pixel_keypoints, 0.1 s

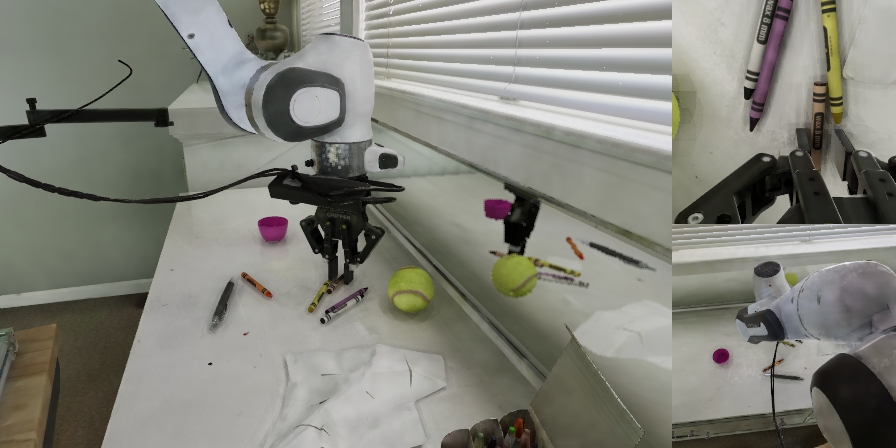R 8 79 696, 0 93 37, -89 -17 42, 24. Camera 344, 0 -93 -37

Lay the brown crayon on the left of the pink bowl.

R505468500510577507500572493
